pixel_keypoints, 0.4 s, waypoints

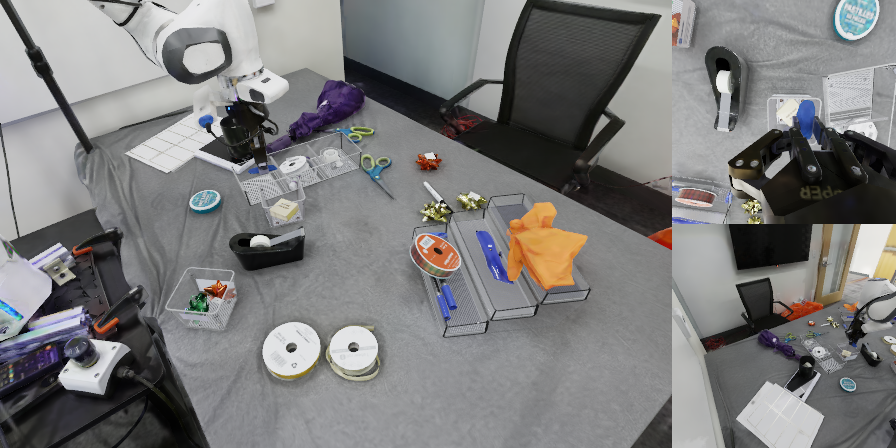R -164 -130 880, 8 74 67, -25 -64 73, 24. Camera 633, -7 -73 -67

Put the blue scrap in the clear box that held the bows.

R429351511440426522439419502
